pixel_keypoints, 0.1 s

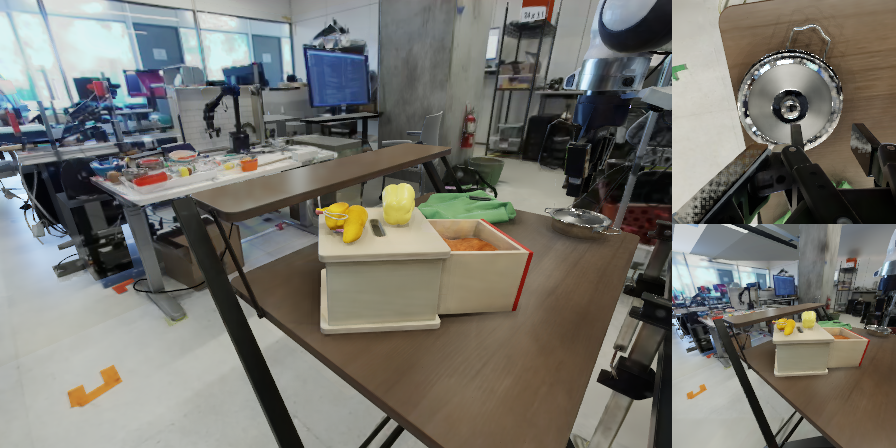R 456 -67 614, 1 92 39, -80 24 -55, 41. Camera 283, -3 -92 -39

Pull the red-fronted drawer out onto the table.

R756332426745437424729443434
